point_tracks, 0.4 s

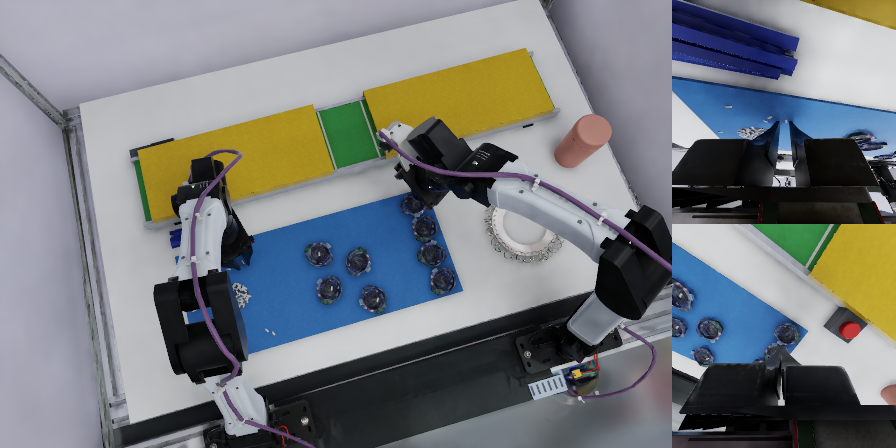R 156 -60 1026, -36 -1 93, 66 -71 25, 0. L -193 73 1061, 1 33 94, 86 -48 17, 15. Camera 1052, 0 -29 -96
0: (450.9, 190.1, 0.914)
1: (413.0, 196.8, 1.024)
2: (419.4, 189.6, 1.029)
10: (228.3, 242.2, 0.948)
11: (247.7, 255.9, 1.064)
12: (232.3, 264.5, 1.058)

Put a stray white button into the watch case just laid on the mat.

0: (464.5, 140.4, 0.926)
1: (431.4, 151.6, 1.040)
2: (438.9, 145.8, 1.044)
10: (228.7, 241.1, 0.950)
11: (248.0, 253.8, 1.067)
12: (232.3, 262.4, 1.061)
